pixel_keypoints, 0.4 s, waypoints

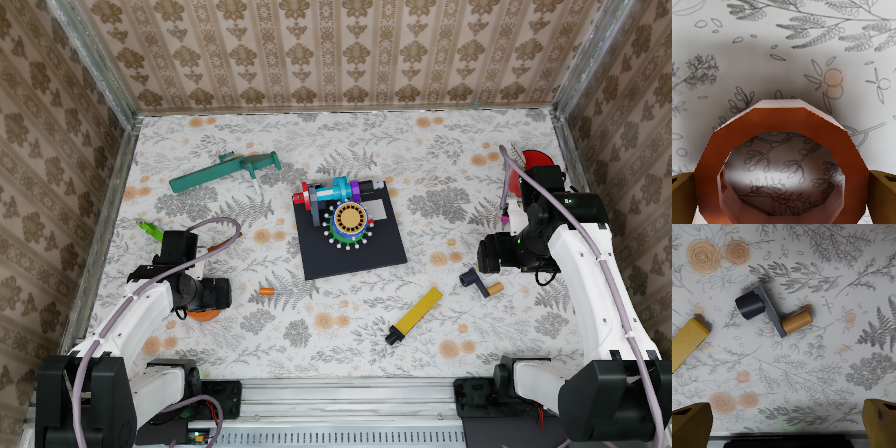R 321 75 869, 2 37 93, 100 -1 -1, 76. L -283 156 993, -2 26 97, 100 -9 4, 81. Camera 965, -2 -50 -87

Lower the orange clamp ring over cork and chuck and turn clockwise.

R698528500649561500699560500 L346598481378610481349612483
